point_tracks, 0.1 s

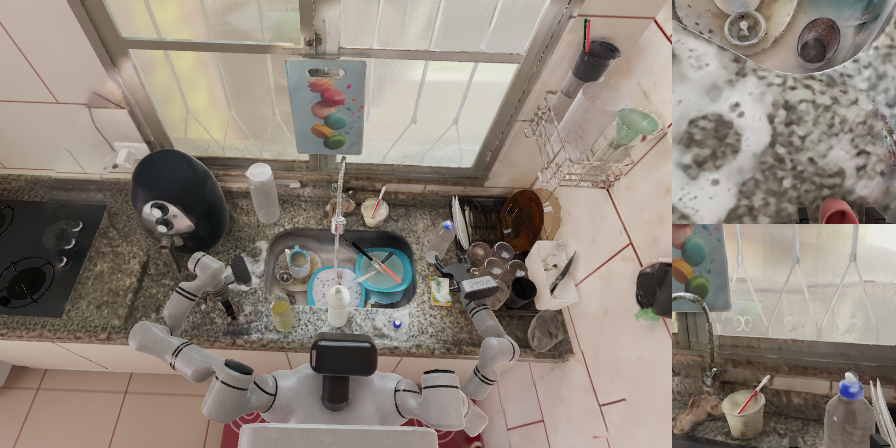R 347 105 1204, -21 -65 73, 98 -18 12, 64. L -348 281 1292, -1 54 84, 44 76 -48, 52. Camera 1281, 2 -54 -84
0: (465.9, 288.0, 1.117)
1: (435.6, 260.6, 1.199)
2: (461.3, 255.5, 1.209)
10: (222.4, 295.0, 1.191)
11: (234.5, 318.4, 1.275)
12: (227.7, 299.6, 1.310)

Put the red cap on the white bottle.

10: (222.9, 295.6, 1.195)
11: (234.5, 317.8, 1.281)
12: (228.4, 301.1, 1.312)
